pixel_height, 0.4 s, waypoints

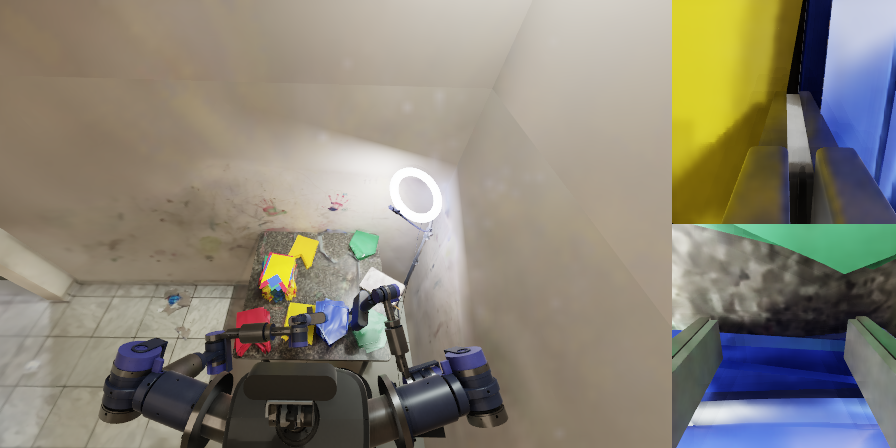R 94 1310 471, -29 96 4, -12 1 -99, 50. L -80 1307 466, 12 94 33, 98 -16 9, 0. Camera 1356, 1 78 63, 100 -2 0

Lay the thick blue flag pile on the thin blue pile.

R350319045500501501499 L315320048500500499500
